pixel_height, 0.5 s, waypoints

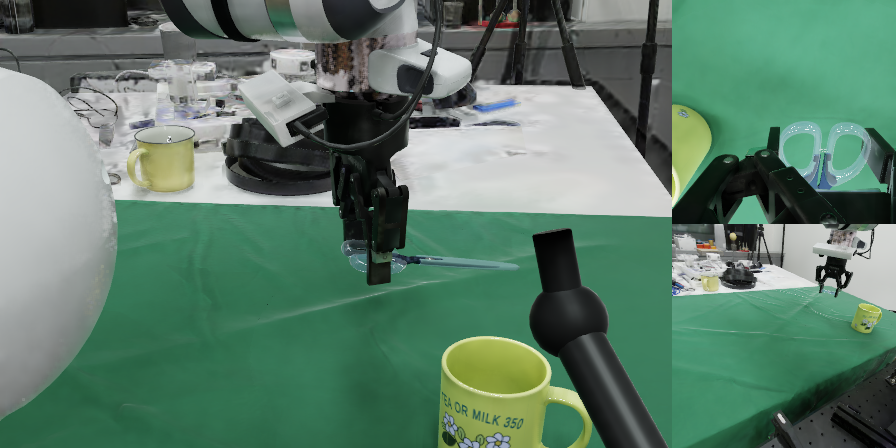R 28 346 707, 1 100 -2, -31 2 95, 63. Camera 464, 0 40 92, 100 0 0

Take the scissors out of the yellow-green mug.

R362310047507514481460
